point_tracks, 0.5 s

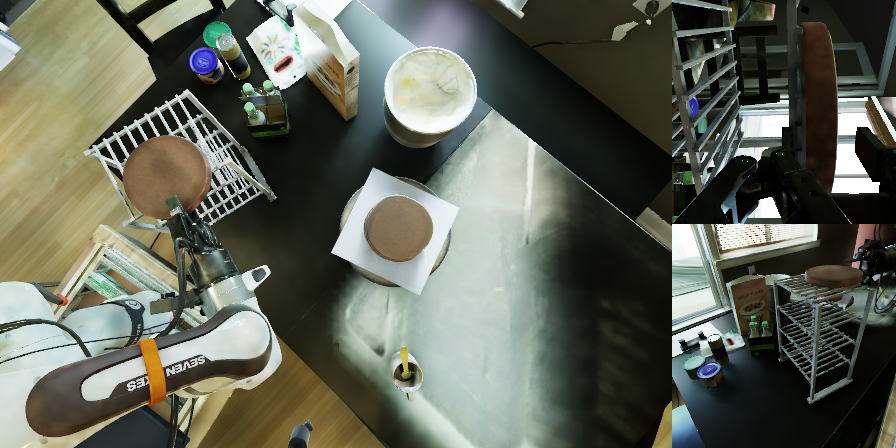R -291 -35 602, -50 -85 15, -4 -15 -99, 50. Camera 968, -4 -11 -99
0: (209.1, 261.0, 0.584)
1: (190.1, 209.0, 0.637)
2: (170.6, 201.4, 0.568)

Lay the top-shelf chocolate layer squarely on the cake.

0: (210.9, 256.7, 0.591)
1: (185.7, 204.4, 0.625)
2: (175.4, 200.7, 0.589)
